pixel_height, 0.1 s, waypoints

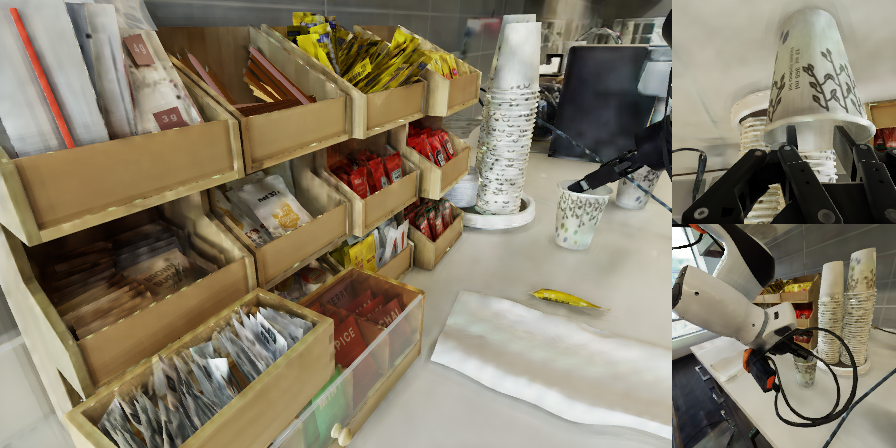R 441 260 707, -49 67 56, -76 0 -65, 37. Camera 375, -1 42 91, 100 2 0

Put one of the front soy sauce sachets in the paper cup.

R582185117500499500499
